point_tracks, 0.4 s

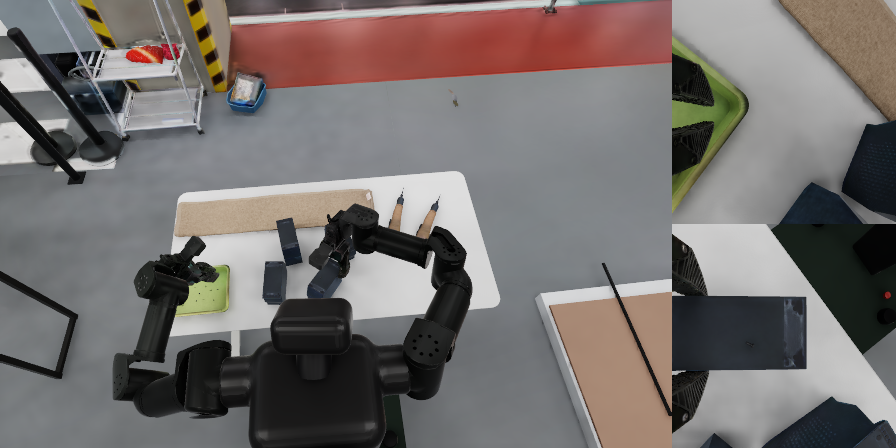R -18 167 1424, -11 66 75, -84 -46 28, 62. L -428 173 1454, 37 14 92, 68 63 -37, 16. Camera 1408, -2 -50 -87
0: (334.7, 251.1, 1.335)
1: (340.9, 278.1, 1.413)
2: (321.0, 266.3, 1.436)
10: (191.2, 271.6, 1.344)
11: (217.7, 276.3, 1.448)
12: (211.9, 269.4, 1.461)

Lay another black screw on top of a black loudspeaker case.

0: (334.7, 251.1, 1.335)
1: (335.9, 275.1, 1.419)
2: (325.9, 269.2, 1.430)
10: (190.1, 273.5, 1.368)
11: (215.7, 278.7, 1.472)
12: (209.8, 271.8, 1.486)
